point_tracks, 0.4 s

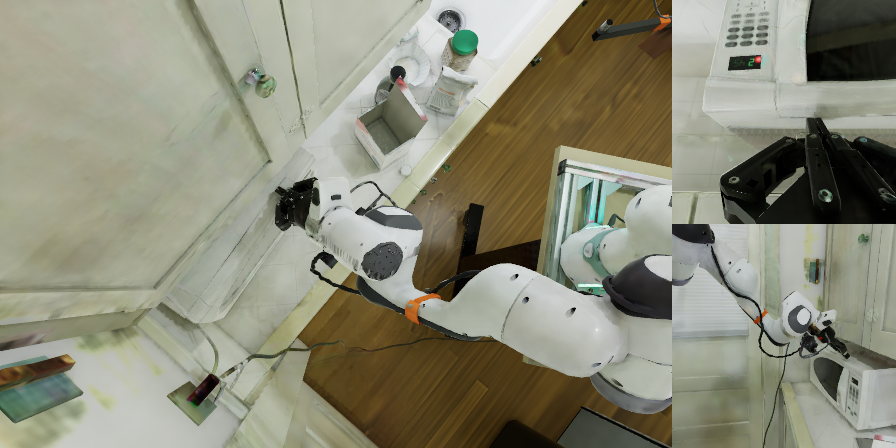R -116 -67 934, -56 -37 74, -64 76 -10, 0. Camera 1201, 1 -15 -99
0: (310.6, 212.4, 0.845)
1: (285.1, 189.5, 0.935)
2: (279.0, 196.5, 0.933)

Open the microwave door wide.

0: (308.5, 213.1, 0.861)
1: (282.9, 189.9, 0.950)
2: (276.8, 196.8, 0.948)
